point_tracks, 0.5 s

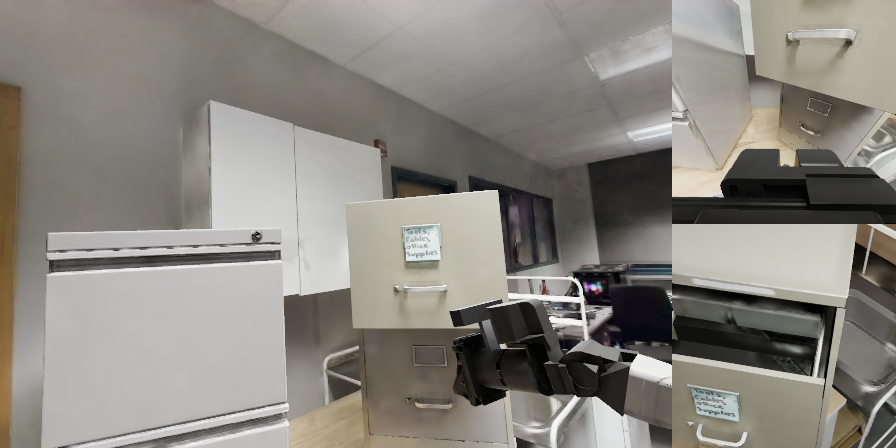R 222 301 591, -33 33 88, 92 -10 38, 0. Camera 619, -5 -99 9
0: (512.5, 400.2, 0.485)
1: (454.6, 392.2, 0.588)
2: (463.2, 389.0, 0.595)

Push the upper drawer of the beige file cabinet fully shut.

0: (493.8, 358.6, 0.551)
1: (456.4, 337.0, 0.670)
2: (465.7, 335.6, 0.671)
